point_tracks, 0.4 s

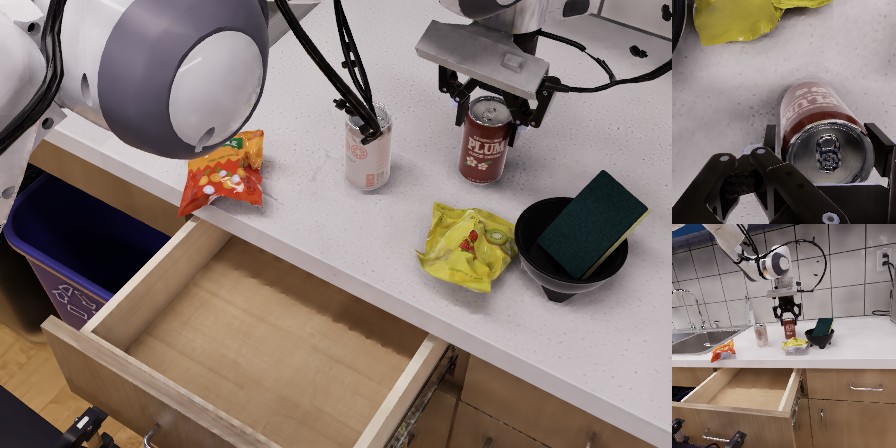R 184 -116 1016, 0 66 75, -85 -39 34, 66. Camera 953, 0 -66 -75
0: (502.1, 48.0, 0.926)
1: (520.2, 141.1, 1.002)
2: (455.7, 116.2, 1.031)

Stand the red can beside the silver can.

0: (502.5, 45.7, 0.924)
1: (502.4, 132.1, 1.008)
2: (473.4, 121.0, 1.021)
